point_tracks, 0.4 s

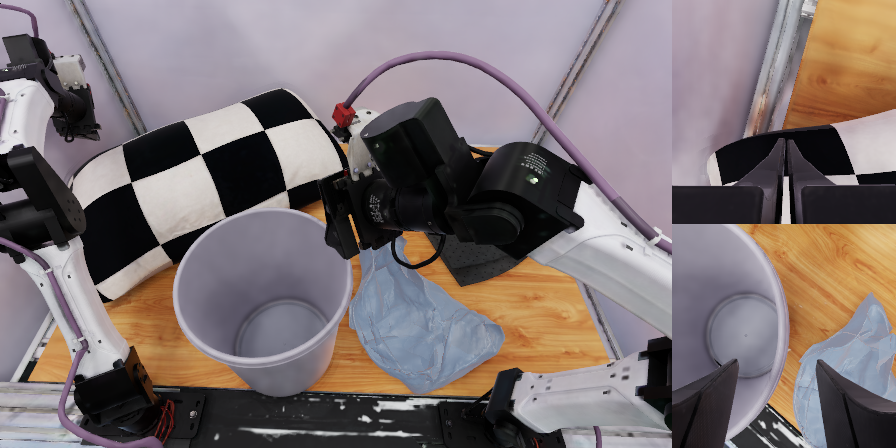R 14 4 506, -54 -6 84, 78 -41 48, 56. L -545 -204 820, -20 -9 98, 97 -15 19, 0. Camera 712, 1 -62 -78
0: (407.4, 233.5, 0.405)
1: (324.5, 238.4, 0.487)
2: (366.5, 215.9, 0.524)
10: (66.5, 123.5, 0.703)
11: (99.1, 132.8, 0.822)
12: (89.4, 133.7, 0.818)

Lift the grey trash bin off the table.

0: (408.8, 239.5, 0.408)
1: (326.6, 243.1, 0.491)
2: (368.7, 220.5, 0.527)
10: (62.2, 122.6, 0.698)
11: (94.8, 132.2, 0.817)
12: (85.0, 133.2, 0.813)
